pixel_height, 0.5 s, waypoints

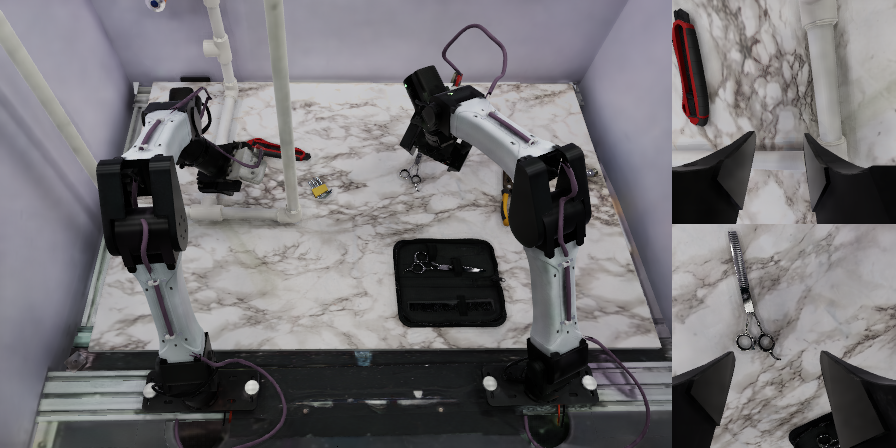R 224 856 668, 25 85 46, 87 1 -49, 84. L -202 863 605, 53 84 12, -19 26 -95, 47. Camera 942, 1 86 50, 100 -1 0

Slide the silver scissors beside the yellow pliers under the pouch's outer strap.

R423146078516483491500 L240158073499502501501
